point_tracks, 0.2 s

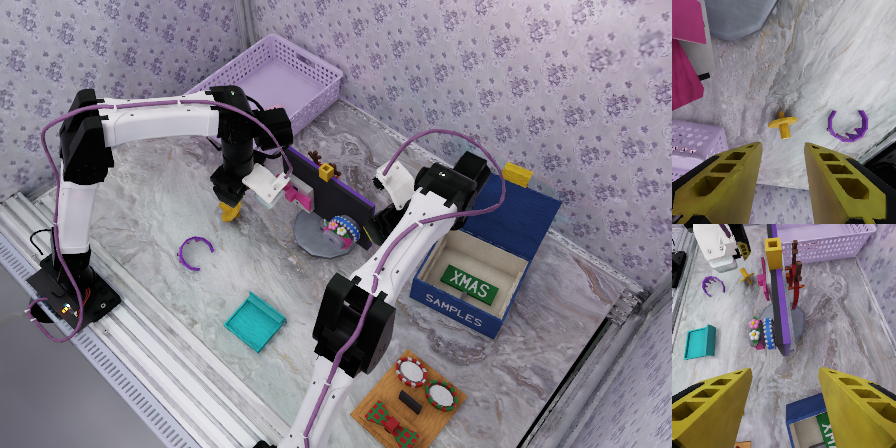R 94 -13 1052, -46 2 89, 74 -55 39, 65. L -199 -65 1187, -11 51 85, -48 72 -50, 39. Camera 1057, -1 -57 -82
0: (426.5, 214.4, 0.946)
1: (370.7, 229.5, 1.036)
2: (403.4, 204.4, 1.069)
10: (237.6, 157.1, 1.084)
11: (231.3, 202.7, 1.172)
12: (247.5, 182.7, 1.201)

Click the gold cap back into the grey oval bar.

0: (424.2, 206.3, 0.947)
1: (365.7, 222.0, 1.032)
2: (396.0, 193.9, 1.067)
10: (230.0, 182.4, 1.085)
11: (223.7, 209.9, 1.194)
12: (237.9, 185.4, 1.209)
